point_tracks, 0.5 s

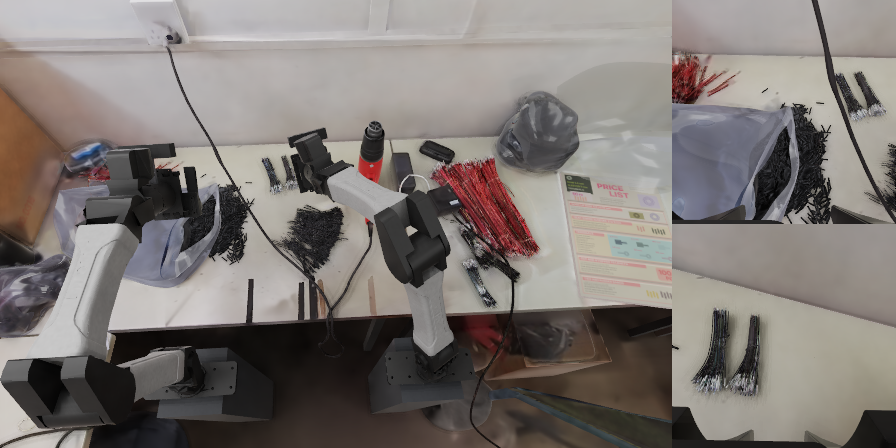R -64 -117 978, -24 -28 93, 94 -30 16, 44. L -341 -36 781, -4 -26 96, 100 -6 3, 74. Camera 877, 1 -50 -87
0: (321.9, 190.1, 0.867)
1: (301.9, 185.0, 0.973)
2: (323.9, 178.5, 0.983)
10: (158.3, 221.5, 0.666)
11: (203.6, 206.2, 0.783)
12: (160.8, 208.9, 0.780)

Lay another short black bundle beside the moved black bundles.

0: (347.9, 206.9, 0.814)
1: (322.8, 200.9, 0.920)
2: (345.6, 193.6, 0.932)
10: (158.4, 221.5, 0.666)
11: (203.7, 206.3, 0.783)
12: (160.9, 209.0, 0.780)
